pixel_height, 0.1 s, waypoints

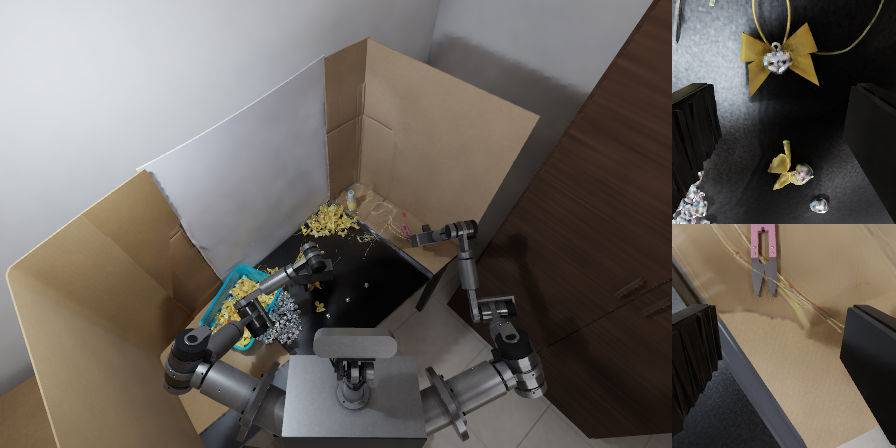R 332 1249 739, -9 90 42, 98 0 21, 60. L -101 1299 567, -1 100 0, 99 1 17, 62. Camera 1342, -1 83 55, 100 1 0

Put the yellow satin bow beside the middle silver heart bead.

R422241093501500499499 L315285042500486499501
